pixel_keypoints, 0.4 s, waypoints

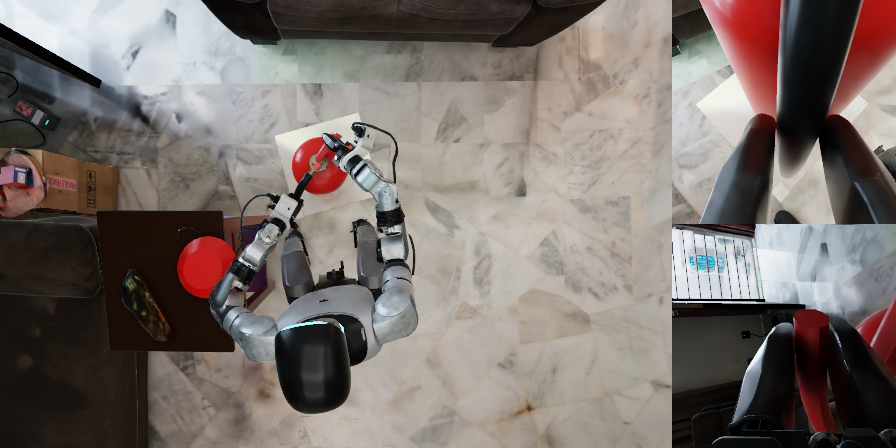R -18 -217 929, -56 -68 48, 56 13 82, 15. L -116 -71 1068, 38 -68 63, 86 51 2, 24. Camera 1800, -3 3 -100

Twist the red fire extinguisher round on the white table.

R526422519493378511496382499 L424488487449448486438439482
